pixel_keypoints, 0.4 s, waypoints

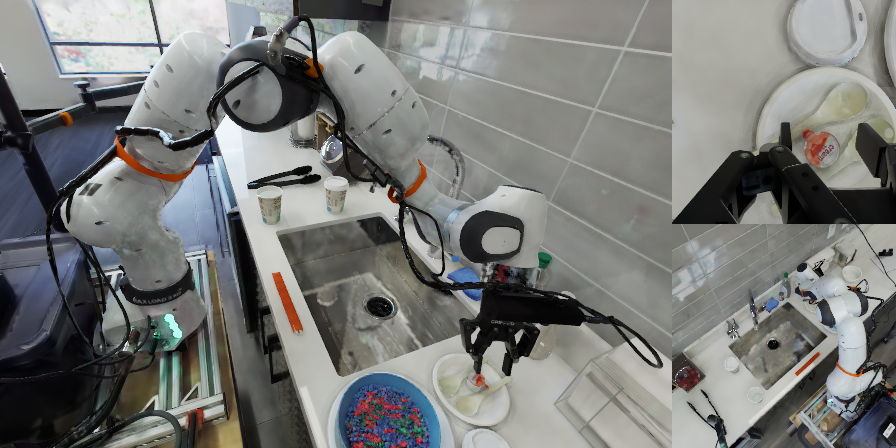R 299 276 633, -5 98 19, -100 -6 3, 52. Camera 657, 5 -83 -56

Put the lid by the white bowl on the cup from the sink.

R674664385676755413630732442
